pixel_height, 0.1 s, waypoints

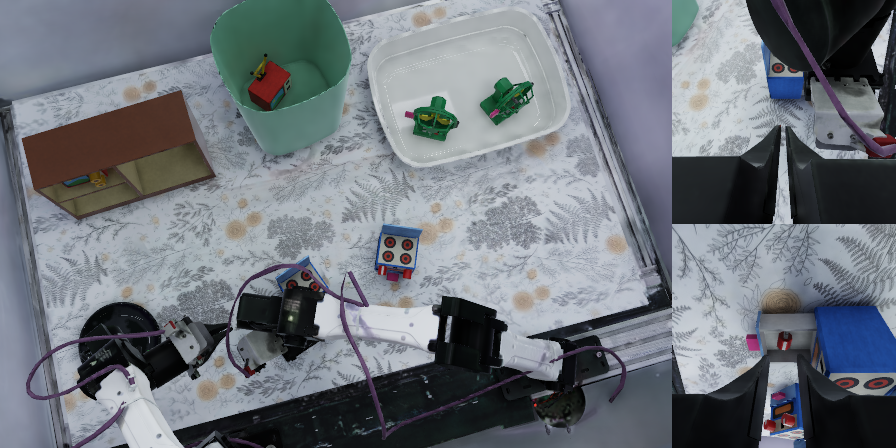R -37 1331 135, -4 100 -3, -56 0 83, 26. L -185 1224 110, 79 29 55, 57 0 -82, 4. Camera 1387, 0 97 23, 100 0 0

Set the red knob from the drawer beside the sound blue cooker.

R317320050501501502499 L225329162501500499499
